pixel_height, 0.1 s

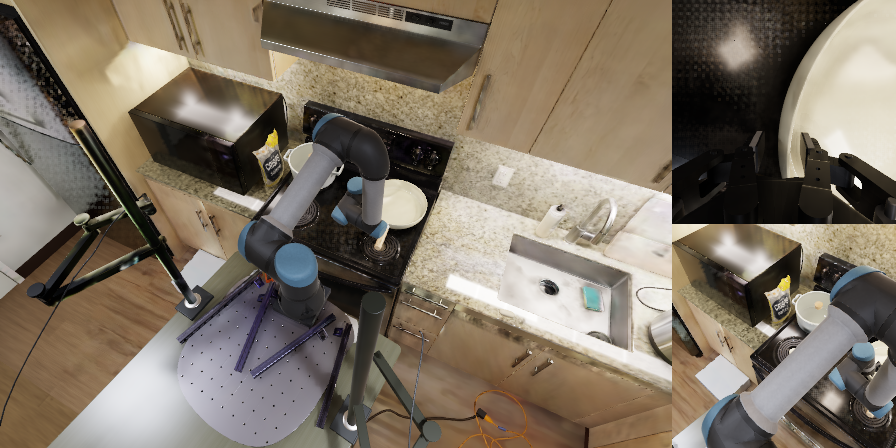R 171 1344 1069, 31 93 18, 80 -36 48, 34. Camera 1446, 0 79 61, 100 0 0

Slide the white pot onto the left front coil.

R372216110500500500501
